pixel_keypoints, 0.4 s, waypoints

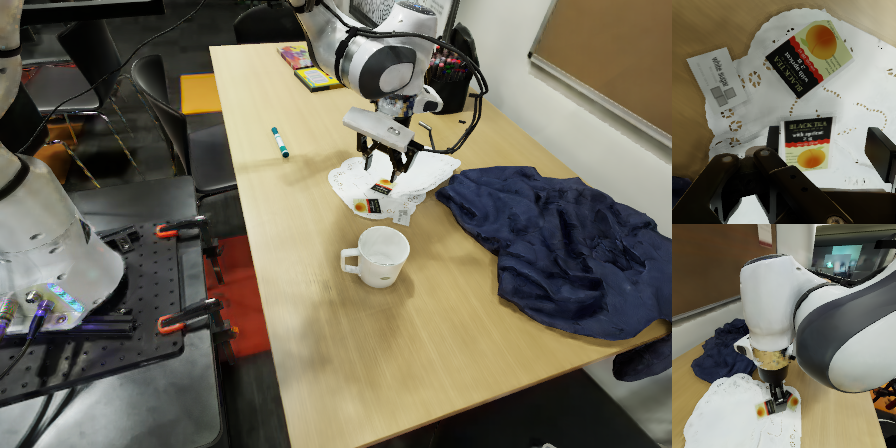R 104 -120 828, -8 67 74, -82 -46 34, 66. Camera 581, 6 -69 -72

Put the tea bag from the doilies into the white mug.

R555360522562438515529414520
